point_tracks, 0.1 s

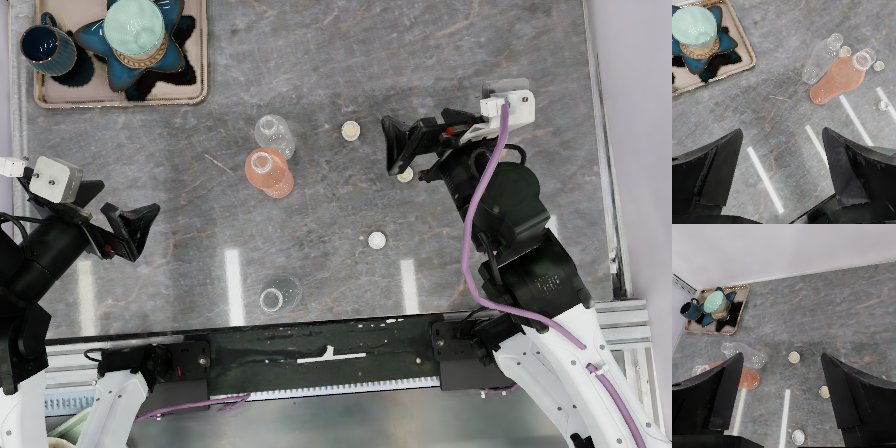R 111 -136 631, -32 -88 36, 92 -20 34, 86. L -292 -37 670, 39 -74 55, 91 38 -15, 86. Camera 931, -1 -6 -100
0: (460.1, 198.6, 0.589)
1: (385.4, 123.8, 0.613)
2: (456.4, 113.5, 0.649)
10: (60.5, 265.7, 0.604)
11: (155.6, 211.3, 0.662)
12: (89.8, 182.8, 0.678)

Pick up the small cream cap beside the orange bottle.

0: (458.4, 197.9, 0.593)
1: (394.6, 122.7, 0.624)
2: (445.6, 115.2, 0.649)
10: (60.9, 265.8, 0.602)
11: (147.6, 208.1, 0.661)
12: (102.4, 187.7, 0.674)
